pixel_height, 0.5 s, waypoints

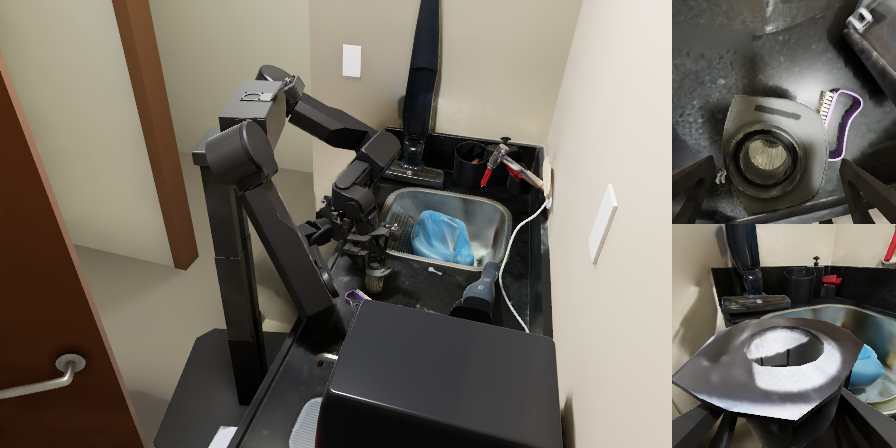R 36 865 1306, 70 7 71, 71 0 -70, 65. L 101 848 1070, 23 96 -16, -58 0 -82, 99. Base. Camera 959, 0 56 83, 100 0 0

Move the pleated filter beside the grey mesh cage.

R347217094500500500493 L373265094499500500500 B500500500
